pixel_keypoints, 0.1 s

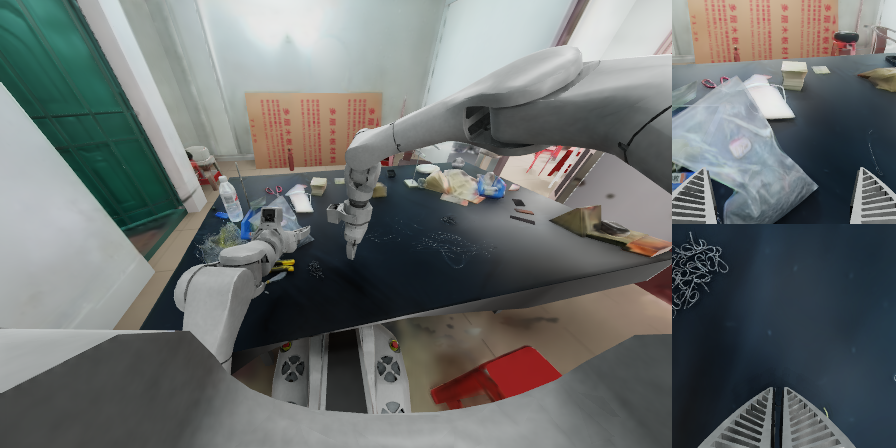R 57 118 724, -3 76 65, 40 -59 70, 5. L -159 16 671, 2 -19 98, 100 2 -1, 119. Base. Camera 559, 1 -81 -59

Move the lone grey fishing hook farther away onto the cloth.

R517506527513542534514537522 L444520500475507500435506500 B500500500
